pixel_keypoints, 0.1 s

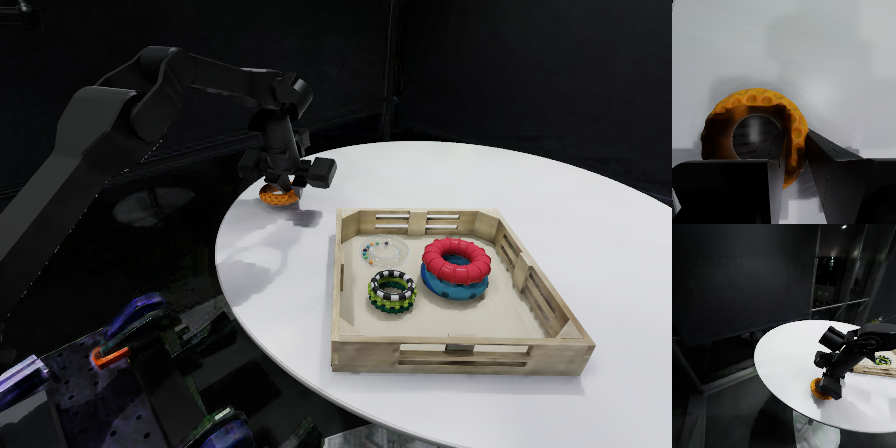R -86 -63 762, 12 61 78, 95 15 -27, 13. Camera 367, -1 -85 -52

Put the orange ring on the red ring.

R441351453451420463463422464
